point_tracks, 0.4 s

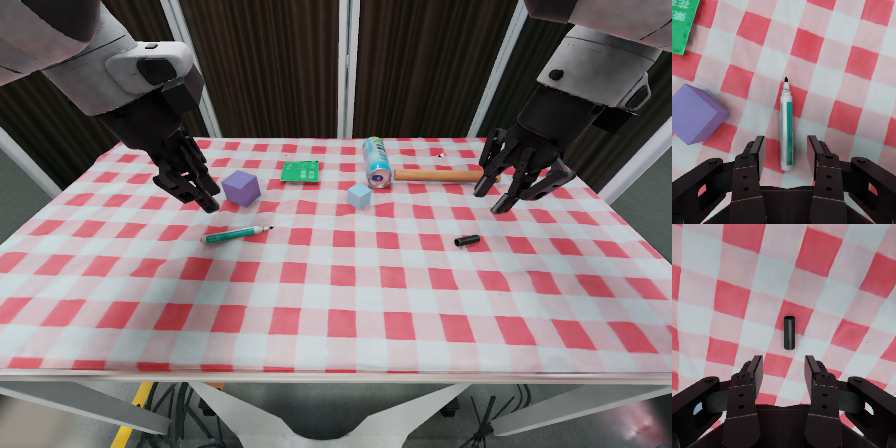R 252 -46 418, -24 73 64, 27 68 -68, 36. L -201 -48 411, 25 63 73, 27 68 -68, 36. Camera 369, 1 -70 -71
0: (550.4, 122.1, 0.341)
1: (481.9, 185.4, 0.437)
2: (505.8, 206.7, 0.399)
10: (149.4, 124.5, 0.324)
11: (207.2, 205.1, 0.392)
12: (209.5, 183.6, 0.431)

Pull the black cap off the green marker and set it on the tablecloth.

0: (550.3, 122.4, 0.342)
1: (481.8, 185.7, 0.437)
2: (505.7, 207.1, 0.399)
10: (150.8, 123.6, 0.326)
11: (208.0, 203.9, 0.394)
12: (210.2, 182.5, 0.433)
